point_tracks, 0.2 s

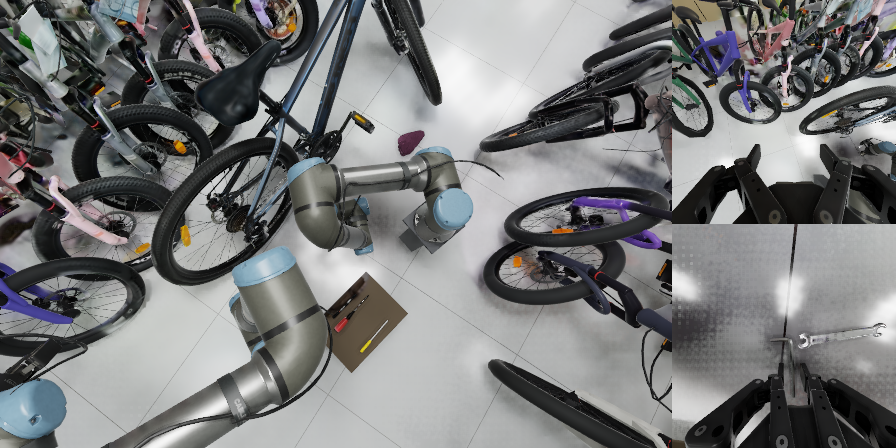R 28 45 1586, 19 29 94, 47 -87 17, 28. L -593 259 671, -29 -18 94, 78 -61 13, 88. Camera 1579, 0 -20 -98
0: (337.3, 226.4, 1.473)
1: (339.6, 238.2, 1.581)
2: (344.4, 229.3, 1.590)
10: (-3.8, 394.8, 0.558)
11: (59.6, 337.3, 0.678)
12: (10.9, 373.3, 0.664)

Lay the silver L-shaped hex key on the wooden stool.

0: (337.2, 226.5, 1.473)
1: (340.9, 235.7, 1.584)
2: (342.9, 231.9, 1.587)
10: (-3.5, 394.7, 0.558)
11: (59.6, 337.2, 0.678)
12: (11.0, 373.3, 0.664)
